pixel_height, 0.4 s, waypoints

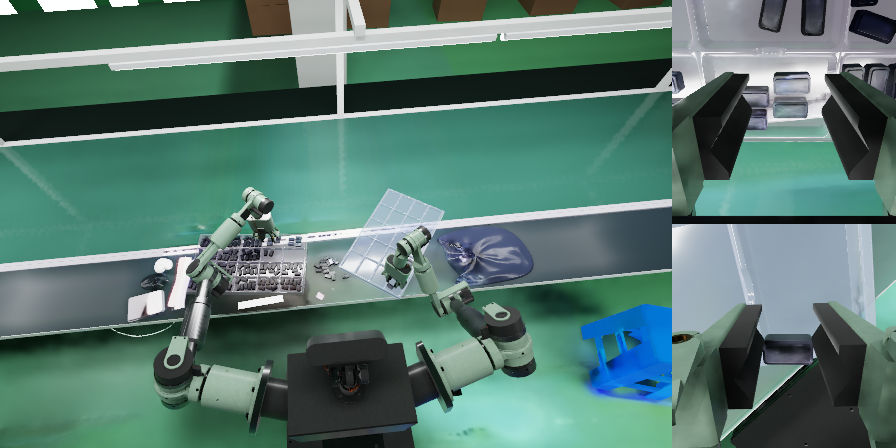R 197 1298 601, 1 99 11, 77 6 -64, 25. L -330 1286 806, 1 100 6, -100 1 2, 37. Camera 1361, -2 83 56, 100 3 0

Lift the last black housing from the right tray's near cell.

R384265070498512502495 L267240072499499501502
